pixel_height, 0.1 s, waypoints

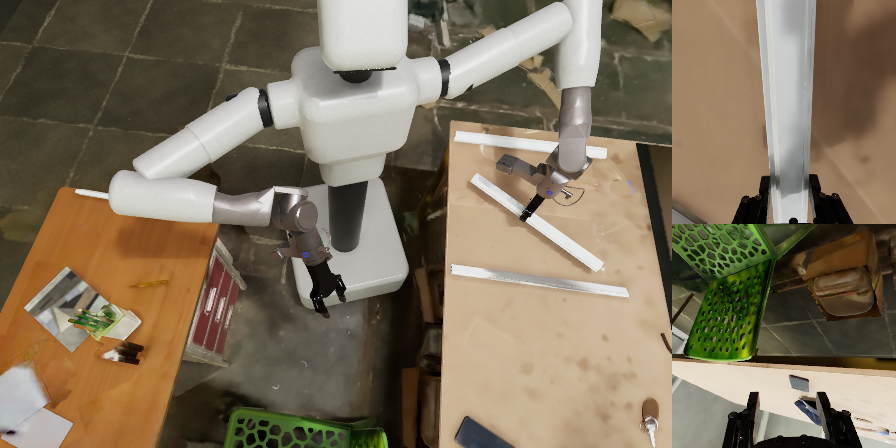R -4 986 217, 32 72 -61, 64 31 70, 54. L 568 1089 514, 7 100 -3, 67 -2 74, 36. Camera 1151, 0 92 40, 100 0 0

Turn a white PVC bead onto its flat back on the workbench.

R334305165500500501500 L530215100502513497464
